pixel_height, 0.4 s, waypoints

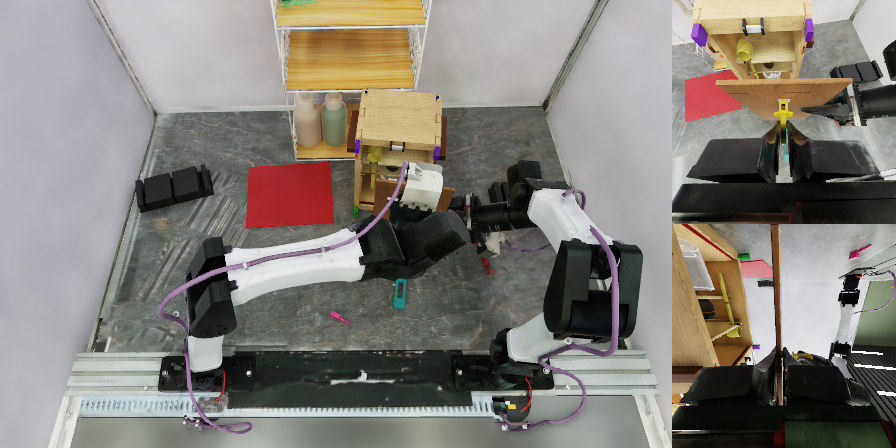R 177 778 465, -87 48 15, -17 -1 -99, 6. L 120 724 431, 16 43 89, 98 0 -18, 8. Camera 955, -2 87 50, 100 3 0

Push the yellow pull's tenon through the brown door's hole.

R432216176500500499494 L410217230500500500492
